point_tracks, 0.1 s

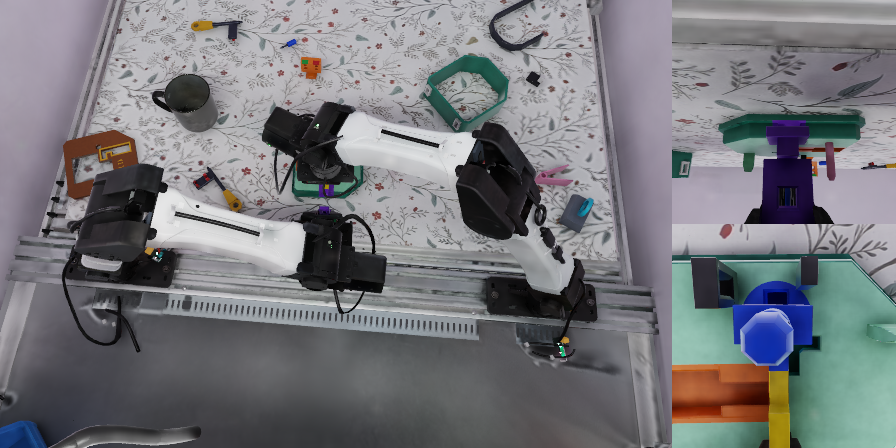R -17 -103 883, 1 5 100, 100 4 -1, 8. L -21 -13 812, 4 -45 89, -100 -4 2, 24. Camera 854, 1 -31 -95
0: (325.2, 160.0, 0.763)
1: (320.3, 171.7, 0.883)
2: (334.3, 172.3, 0.883)
10: (319.8, 249.9, 0.705)
11: (312.4, 216.3, 0.812)
12: (336.4, 217.3, 0.812)

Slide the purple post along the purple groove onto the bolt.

0: (325.0, 159.4, 0.761)
1: (321.7, 171.2, 0.881)
2: (331.9, 171.6, 0.881)
10: (319.2, 250.1, 0.706)
11: (318.1, 216.6, 0.813)
12: (329.0, 217.1, 0.813)
